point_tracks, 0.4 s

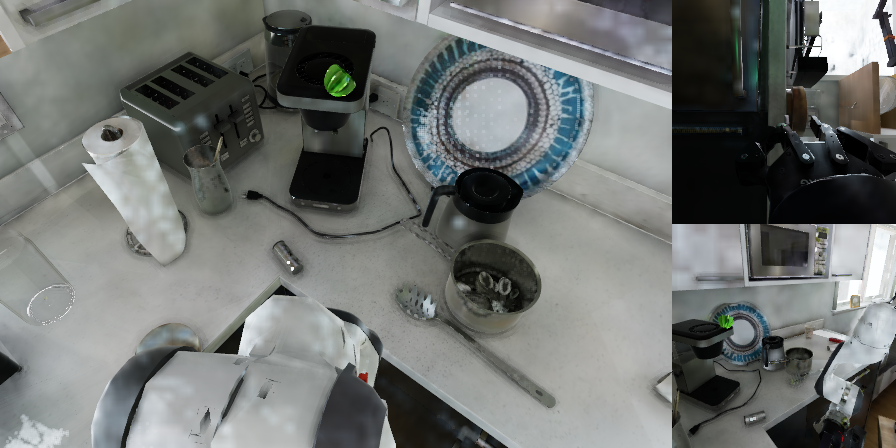R -250 270 809, -96 -22 18, 0 -64 -77, 42. Camera 823, 0 -63 -78
0: (262.5, 385.8, 0.787)
1: (207.2, 373.8, 0.833)
2: (199.2, 361.2, 0.785)

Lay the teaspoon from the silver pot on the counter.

0: (292.7, 374.9, 0.762)
1: (235.0, 367.8, 0.812)
2: (224.9, 357.1, 0.761)
